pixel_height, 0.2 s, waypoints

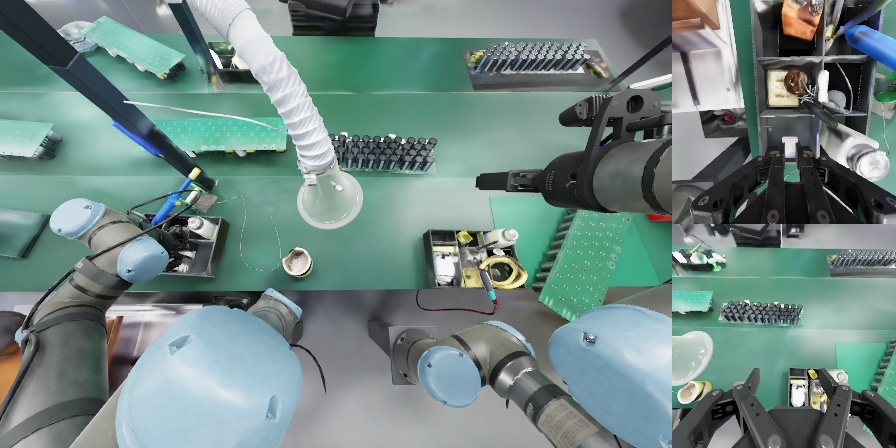R 318 358 214, -1 87 50, 100 0 2, 88. L -464 680 139, 0 100 0, 6 0 100, 18. Camera 789, 1 94 33, 100 -1 0

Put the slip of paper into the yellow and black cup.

L185253119500500500497
